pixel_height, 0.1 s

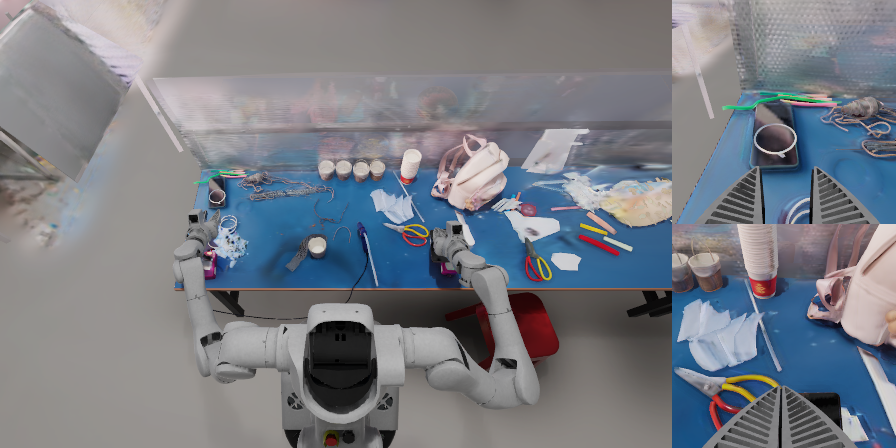R 374 1195 614, -4 68 73, 100 0 6, 0. L -521 1223 717, -8 55 83, 100 1 9, 42. Camera 1328, -1 88 48, 100 1 0

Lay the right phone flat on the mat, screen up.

R438232129499501497540 L212213105500500500501
